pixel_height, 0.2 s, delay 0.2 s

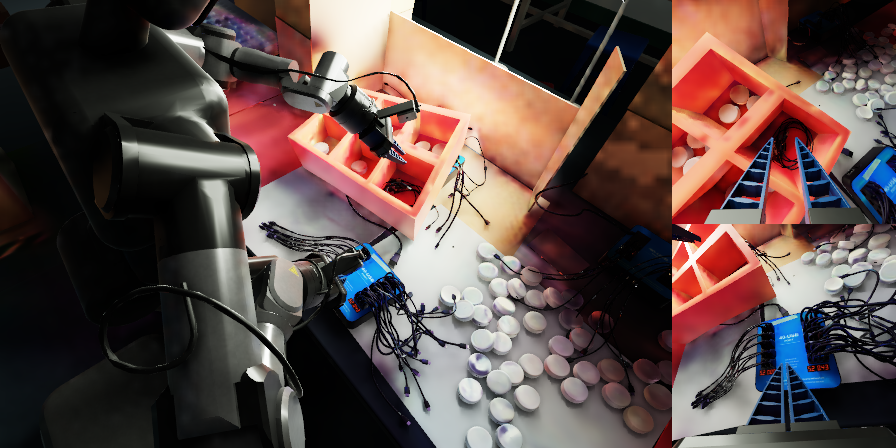R 14 778 451, 46 71 53, 50 29 -82, 4. L 166 690 753, 71 71 -1, -1 0 -100, 29. Camera 890, 0 79 61, 100 0 0

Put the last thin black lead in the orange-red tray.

R342278112500500500501 L390144243500500499501
